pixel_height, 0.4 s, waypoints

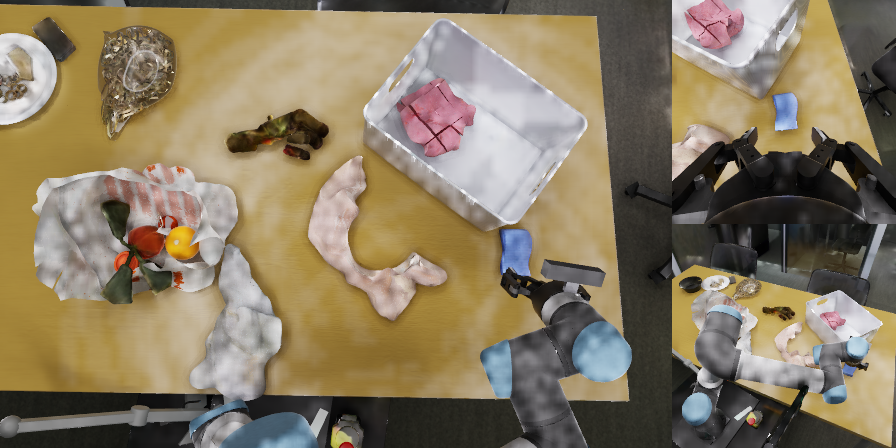R 394 923 55, 8 90 43, 99 -1 -16, 85. Camera 1050, 1 99 17, 100 -1 0

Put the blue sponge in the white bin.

R533279119500500501501
